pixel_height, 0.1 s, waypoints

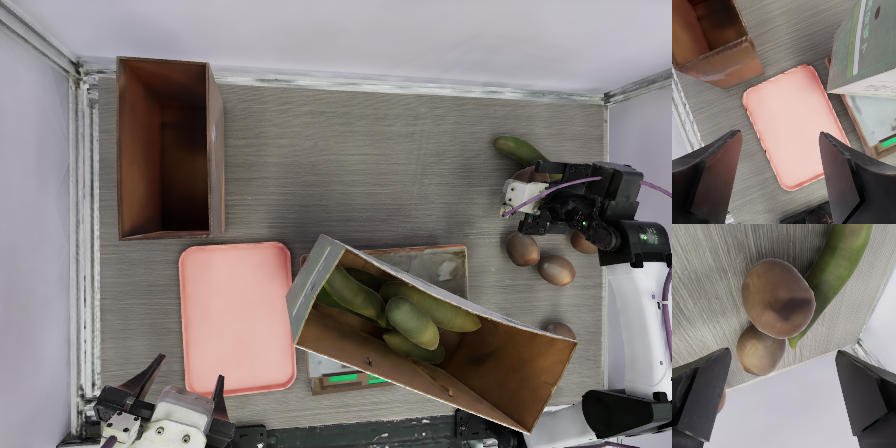R 563 744 59, 2 93 37, 3 -37 93, 87. L -86 471 -172, 29 64 72, 93 0 -38, 65. Camera 852, 17 99 -1, 99 -17 0

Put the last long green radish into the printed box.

R553194114502497501501 L188375381499500500499
